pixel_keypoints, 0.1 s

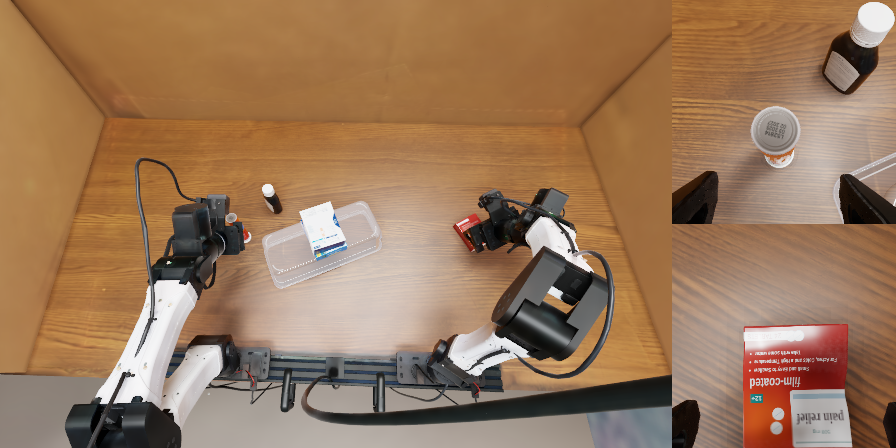R 386 10 866, -17 -6 98, 89 -44 13, 89. L -261 10 789, 1 -29 96, 100 -1 -1, 58. Camera 874, -2 -41 -91

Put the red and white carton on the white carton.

R673510521624518518660490518 L376527526411503523377503522
